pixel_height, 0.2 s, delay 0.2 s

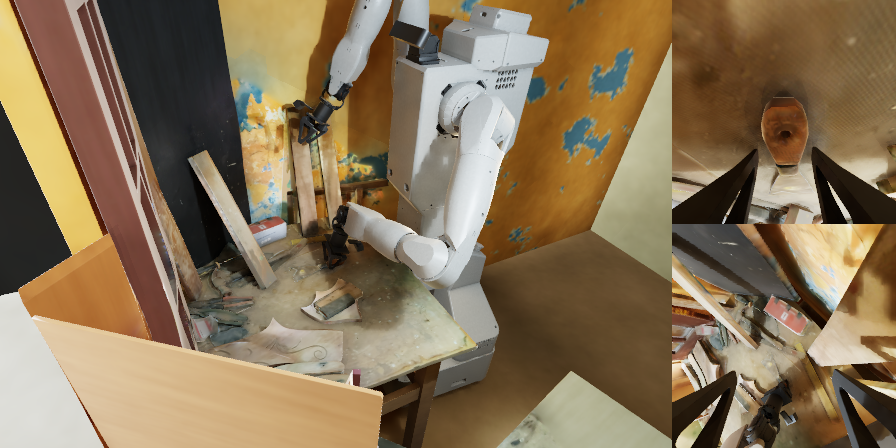R -110 569 1364, -56 80 -20, 26 40 88, 90. L -25 958 1152, -31 95 -5, 30 5 -95, 49. Camera 981, 0 56 83, 100 0 0

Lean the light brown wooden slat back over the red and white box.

L330254059503497498501
